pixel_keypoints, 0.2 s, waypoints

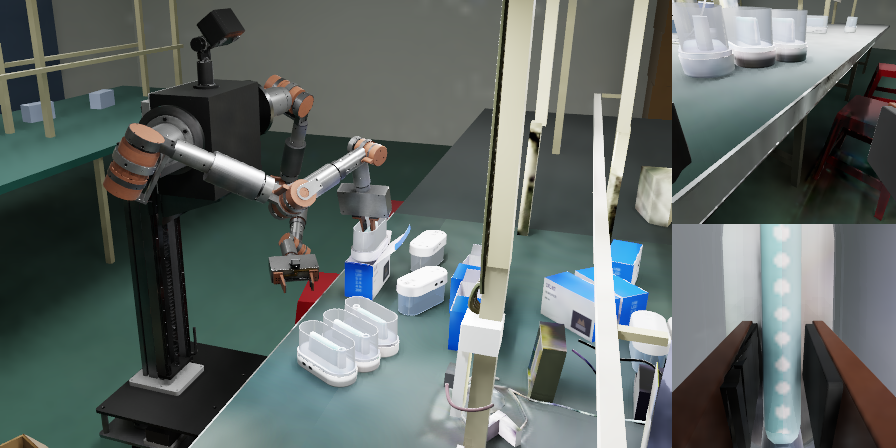R 97 14 2041, 15 79 60, 94 9 -34, 18. L -110 181 2012, 19 45 -87, -98 6 -18, 72. Camera 906, 0 -94 -34

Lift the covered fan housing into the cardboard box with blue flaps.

R528465502530513501536514504 L457562500
